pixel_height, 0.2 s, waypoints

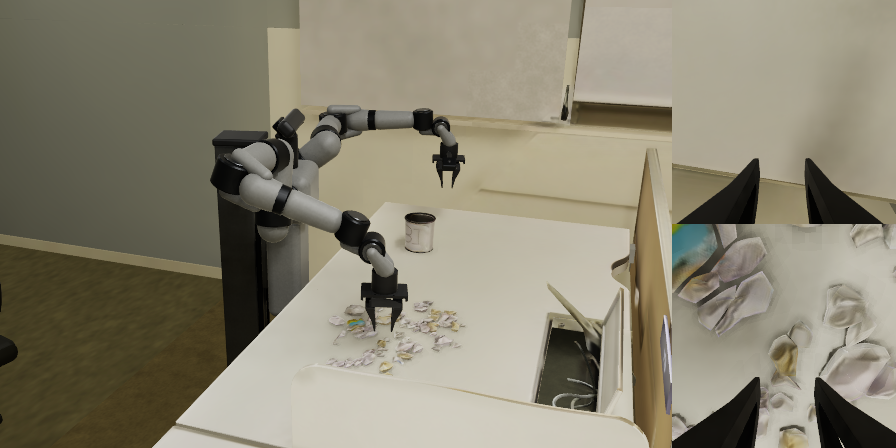R 105 776 1464, -1 100 1, 100 1 -6, 34. L 358 693 2272, 0 100 -1, -99 0 12, 28. Base. Camera 823, 0 34 94, 100 0 0

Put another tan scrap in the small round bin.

R383326047500500500501 L447184130500500500501 B500500500
